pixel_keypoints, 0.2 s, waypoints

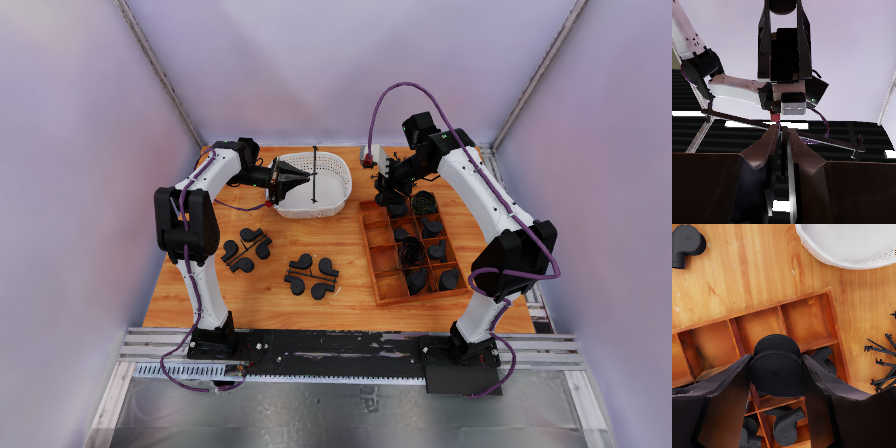R 126 -77 784, -61 29 74, 12 -89 44, 40. L -81 -120 762, 98 17 9, 12 -90 42, 4. Camera 853, -2 -51 -86

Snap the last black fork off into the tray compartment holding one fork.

R589453555560487572561478549 L423419501470428498469436502
